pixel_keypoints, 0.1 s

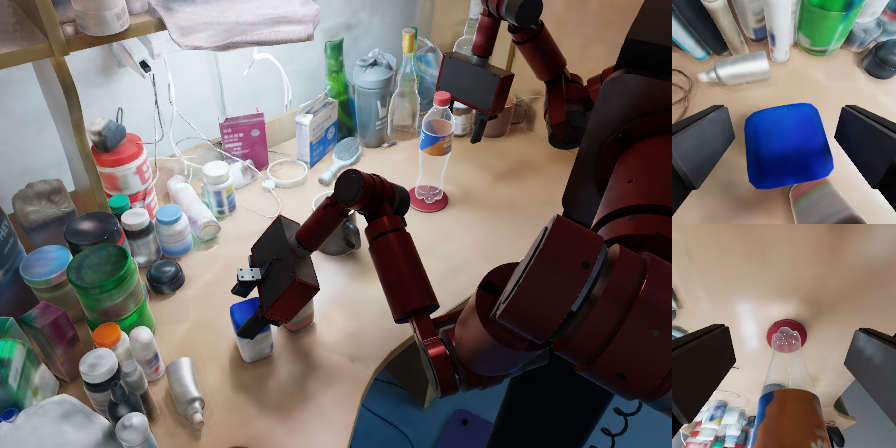R 272 -208 1211, -13 82 55, 66 48 -57, 77. L -146 138 896, -62 68 39, -24 -64 73, 78. Camera 798, 0 -75 -66

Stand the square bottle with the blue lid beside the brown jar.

R638279500608347498640370502 L449539478402583479408648481
